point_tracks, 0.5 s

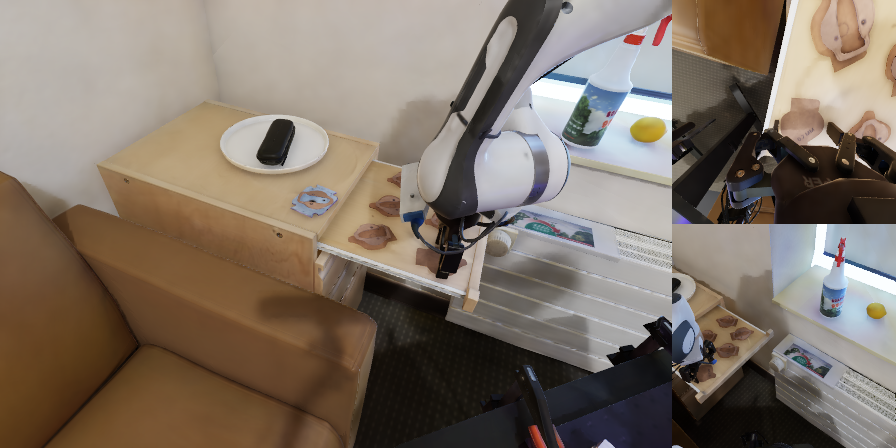R 202 69 717, -4 72 69, 19 -67 72, 85. Camera 492, 5 -73 -68
0: (456.7, 213.5, 0.635)
1: (440.9, 281.1, 0.680)
2: (440.4, 240.7, 0.755)

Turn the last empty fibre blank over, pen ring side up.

0: (455.5, 212.1, 0.633)
1: (440.2, 273.9, 0.689)
2: (440.4, 244.6, 0.743)
